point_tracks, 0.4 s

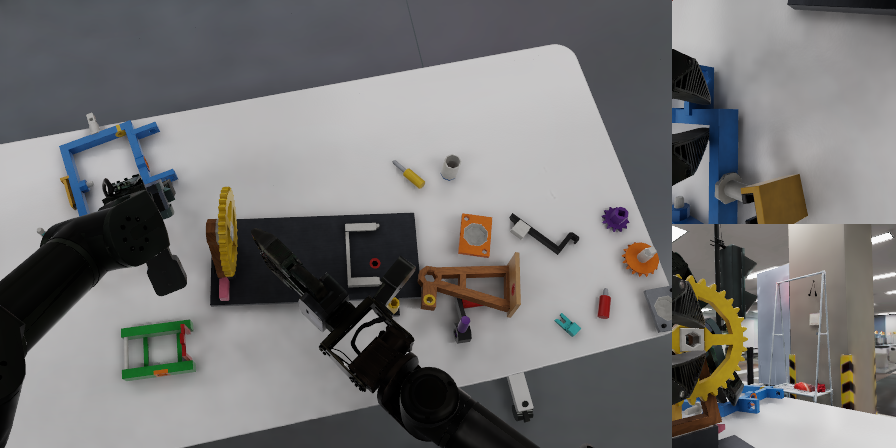R -117 22 1015, -71 -65 26, 0 37 93, 21. L -316 -54 1169, -18 -19 96, -93 36 -10, 22. Camera 1099, 0 -37 -93
0: (314.0, 293.6, 0.984)
1: (255.4, 233.6, 0.996)
2: (258.3, 243.3, 1.034)
10: (143.9, 204.0, 1.053)
11: (138.5, 196.9, 1.167)
12: (162.0, 188.1, 1.171)

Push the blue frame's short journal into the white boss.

0: (314.0, 293.7, 0.984)
1: (255.5, 233.7, 0.996)
2: (258.4, 243.4, 1.034)
10: (144.7, 203.2, 1.063)
11: (139.0, 196.3, 1.177)
12: (162.3, 187.6, 1.181)
